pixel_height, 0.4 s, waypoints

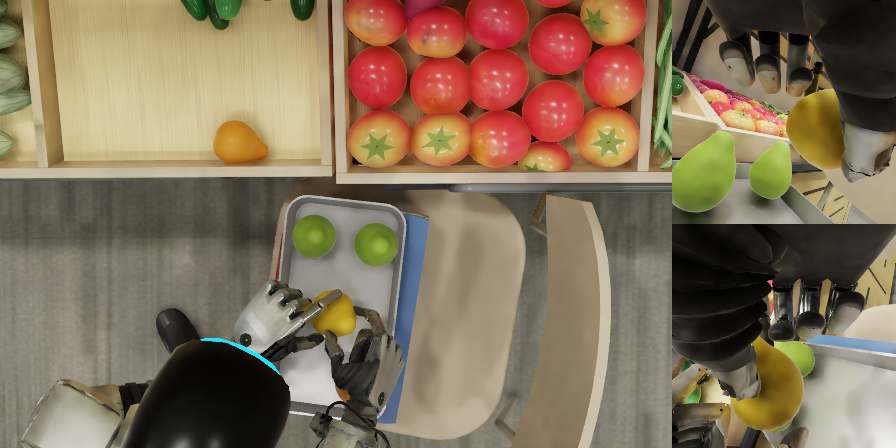R -102 1122 -199, -64 50 57, -75 -28 -60, 36, tips -8 -86 141, -9 -134 139, 5 -90 99, 16 -92 90, 31 -98 80. L -132 1140 -187, 73 67 14, 35 -54 77, 68, tips -24 66 139, -23 152 133, -3 95 93, 11 99 86, 25 101 78. Camera 1457, -10 99 -6, 100 10 0

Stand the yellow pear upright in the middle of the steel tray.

R342325335501496498493t500500500i500499500m500500500 L303316334498500502504t500501500i500499500m500500500
